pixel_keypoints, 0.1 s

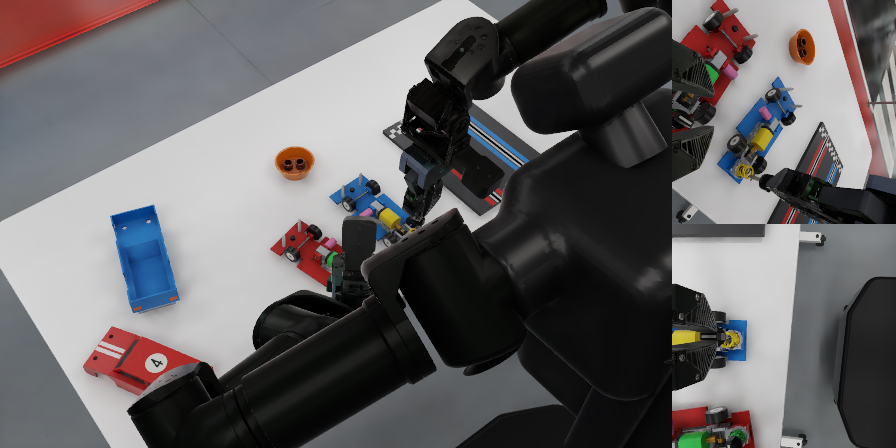R 144 -18 1390, -2 60 80, -74 53 -42, 7. L 41 57 1336, 6 -29 95, 100 5 -5, 29. Camera 1170, -1 -62 -78

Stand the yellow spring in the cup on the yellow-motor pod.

R589417499585480498577489500 L517601498535558497503556497
